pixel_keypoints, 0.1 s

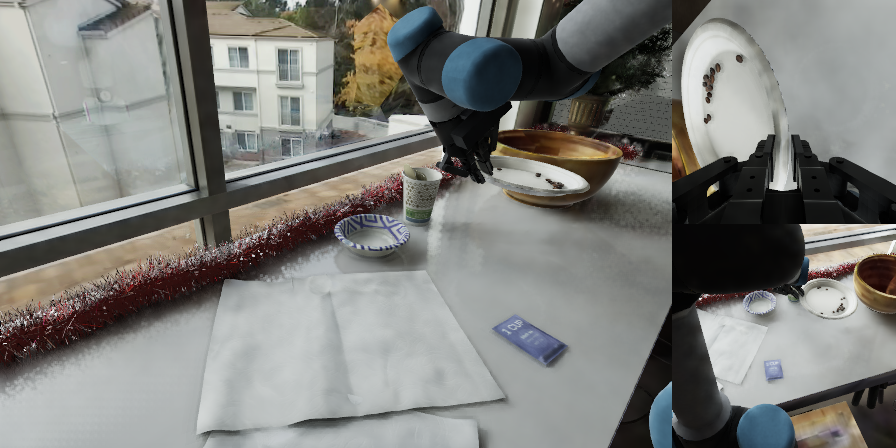R 264 -96 694, 55 58 60, -72 69 0, 13. Camera 390, 3 -89 -45

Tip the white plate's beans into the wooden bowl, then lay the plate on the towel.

R625289604649358593642368593
